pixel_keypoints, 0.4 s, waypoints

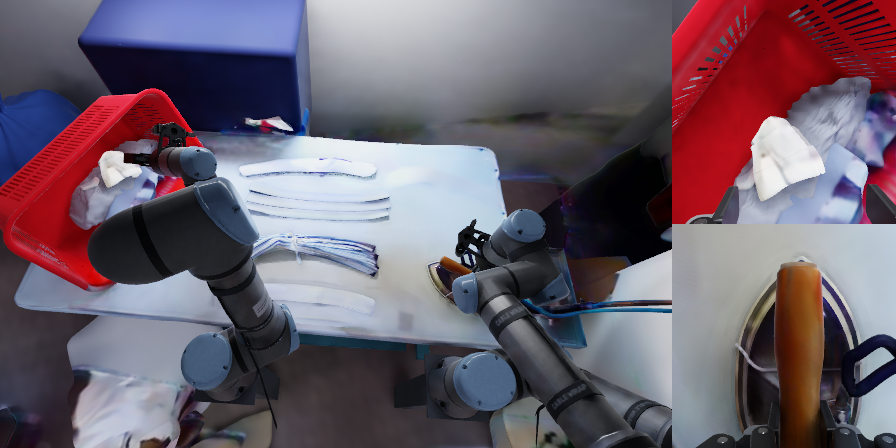R 392 148 1030, -2 47 88, 52 -75 41, 28. L -552 -183 1046, -76 -13 64, 64 -1 76, 87. Camera 1072, 2 -47 -88

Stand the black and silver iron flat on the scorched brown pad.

R655550488636578495639570484 L330407500330409503289403497
